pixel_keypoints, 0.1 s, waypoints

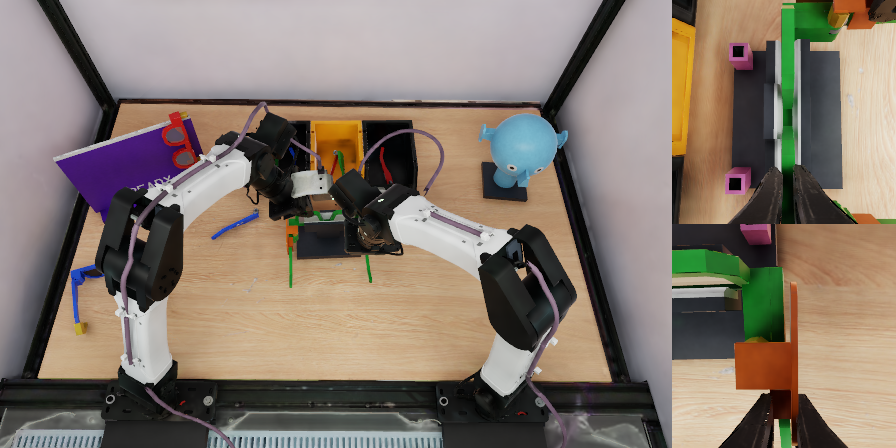R 62 38 990, -4 22 97, 100 -2 5, 11. L -57 -26 998, 49 41 77, 6 86 -50, 7. Camera 964, 1 -50 -87

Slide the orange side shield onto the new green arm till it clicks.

R536490501522501503531501503 L437452513467505512467493510
